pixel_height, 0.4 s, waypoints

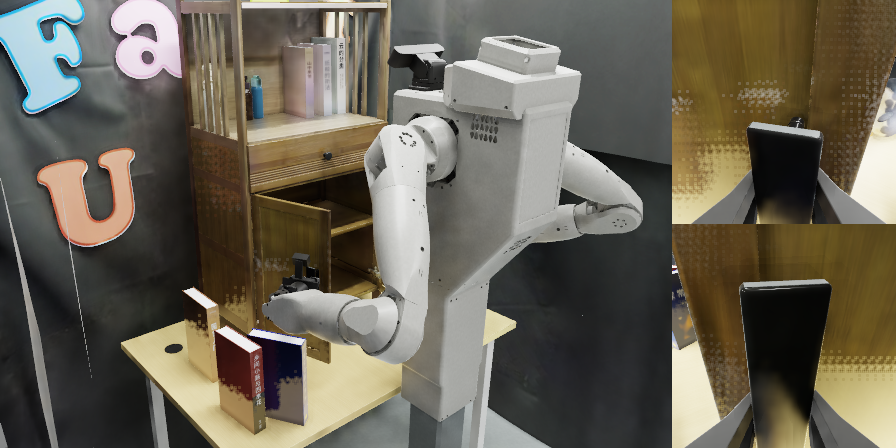R 289 751 1802, -97 14 -19, -19 0 98, 30. L -67 723 1508, 34 12 93, 94 1 -35, 30. Camera 1067, 0 34 94, 100 0 0

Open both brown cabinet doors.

R431249315500491500470 L303287340499509501470
